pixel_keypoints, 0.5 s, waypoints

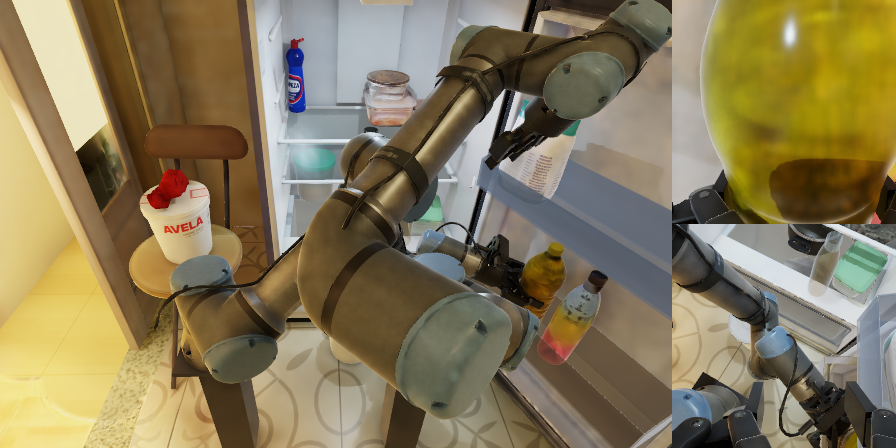R 325 -127 777, -24 43 87, 86 -33 40, 56. L 511 173 993, 91 40 -8, -32 58 -75, 81. Camera 878, 2 -80 -60

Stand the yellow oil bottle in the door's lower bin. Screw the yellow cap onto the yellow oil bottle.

R707342499652411501676396498 L659576501704619516703593487
